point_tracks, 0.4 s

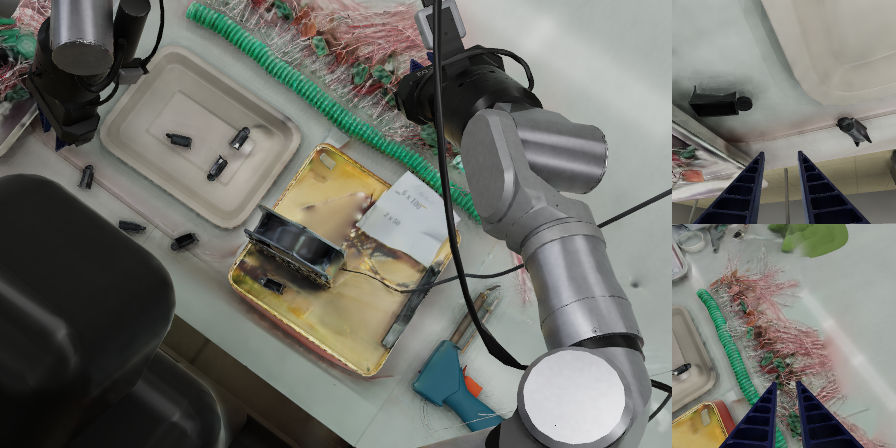R 103 -195 1028, -29 -51 81, 91 -41 8, 19. L -392 -122 1205, -35 40 85, 56 82 -15, 31. Camera 1197, 0 -17 -98
0: (464.9, 99.3, 0.930)
1: (408.0, 66.6, 1.026)
2: (437.9, 53.6, 1.029)
10: (61.2, 91.3, 1.103)
11: (63.9, 151.5, 1.201)
12: (45.2, 122.0, 1.209)

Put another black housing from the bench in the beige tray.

0: (464.8, 99.4, 0.930)
1: (408.1, 66.6, 1.026)
2: (437.9, 53.7, 1.029)
10: (58.4, 78.3, 1.099)
11: (70.3, 136.4, 1.202)
12: (45.6, 111.5, 1.206)
